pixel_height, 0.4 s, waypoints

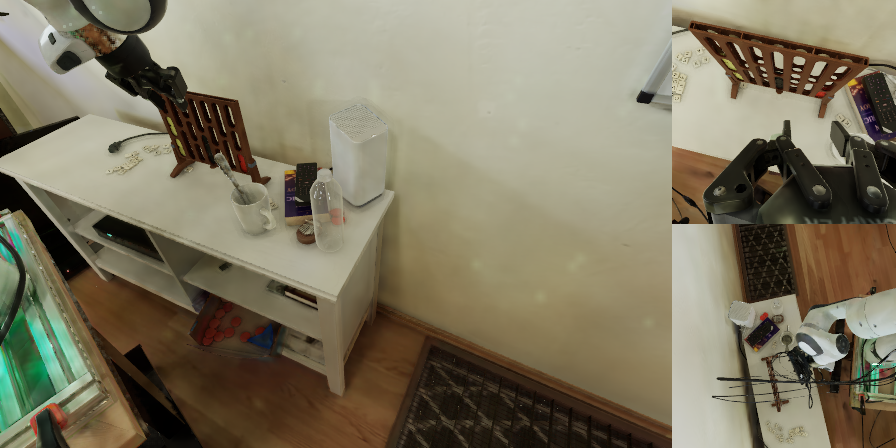R -340 290 652, 11 88 47, 98 0 -22, 49. Camera 570, -3 70 72, 100 4 0

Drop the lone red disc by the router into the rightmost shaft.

R172103281501500501499
